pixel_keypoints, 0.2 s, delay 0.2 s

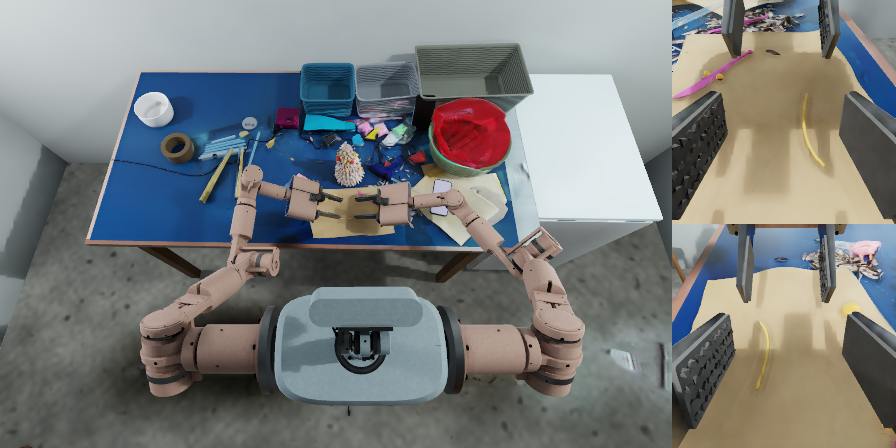R 82 -57 1236, -90 8 42, 9 -92 37, 60. L 7 -57 1249, 92 23 32, -10 92 -38, 60. Camera 1186, -2 -37 -93

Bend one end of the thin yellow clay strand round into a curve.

R552472505520490507520466503 L472464503502489506504465501
